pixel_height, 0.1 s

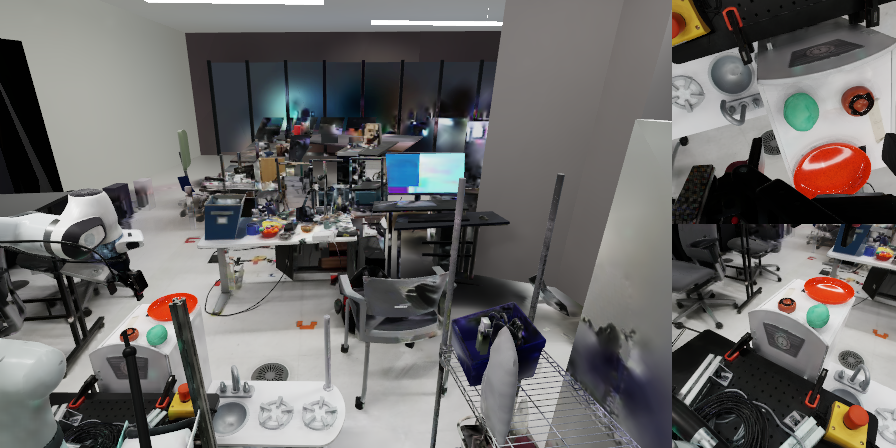R -612 556 908, -3 98 22, -97 -8 24, 88. Camera 799, 0 34 94, 100 0 0

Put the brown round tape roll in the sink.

R126298216495506501500
